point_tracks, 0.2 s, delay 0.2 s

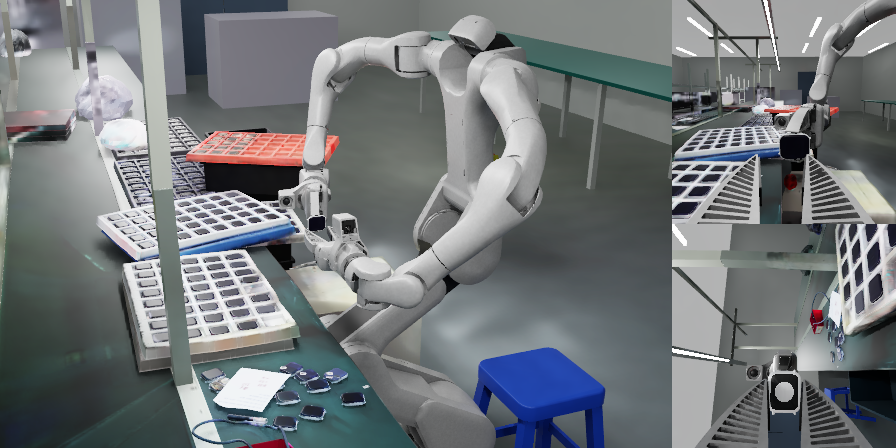R -51 -6 1930, 4 35 -94, 0 94 35, 35. L -40 22 1853, -34 -29 89, 94 -11 32, 47. Camera 861, 0 -94 -34
0: (314.4, 205.6, 2.043)
1: (314.9, 211.0, 1.921)
2: (315.2, 232.1, 1.940)
10: (336.3, 249.6, 1.746)
11: (332.2, 231.7, 1.864)
12: (305.0, 235.1, 1.842)

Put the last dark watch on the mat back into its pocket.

0: (315.4, 206.0, 2.038)
1: (316.0, 212.4, 1.917)
2: (316.3, 231.6, 1.934)
10: (339.1, 246.5, 1.768)
11: (334.8, 227.3, 1.885)
12: (308.1, 230.5, 1.864)
